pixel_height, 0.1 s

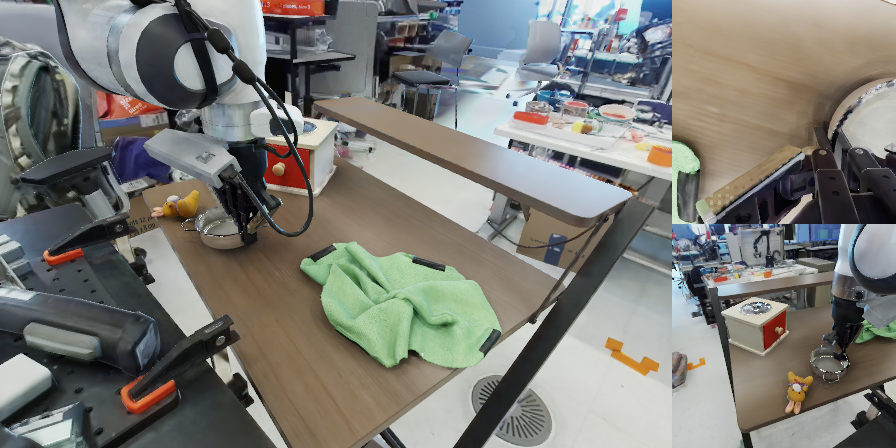R -126 336 495, 0 100 1, -81 0 59, 8. Camera 355, 2 53 85, 100 -4 0

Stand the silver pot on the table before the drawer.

R248237016500500500495
